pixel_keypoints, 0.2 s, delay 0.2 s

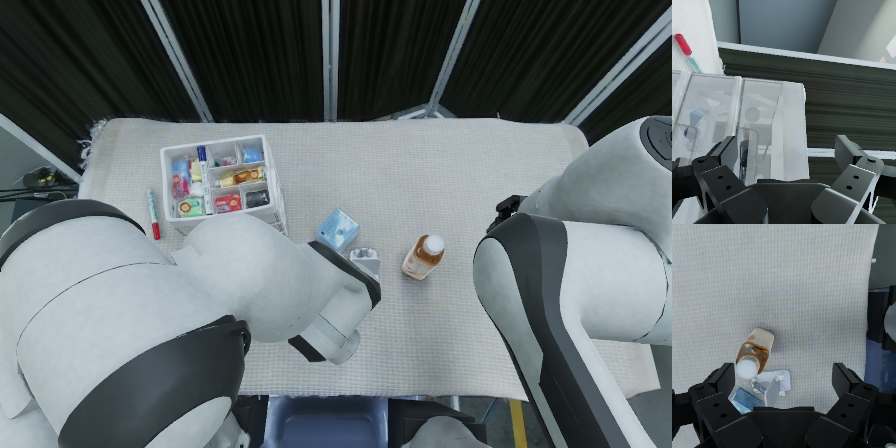R 253 56 573, -2 34 94, -8 93 -35, 85. L -224 31 728, -76 -65 10, 4 -19 -98, 85. Camera 872, 1 -35 -94

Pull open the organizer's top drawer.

L434569513385504513398517512
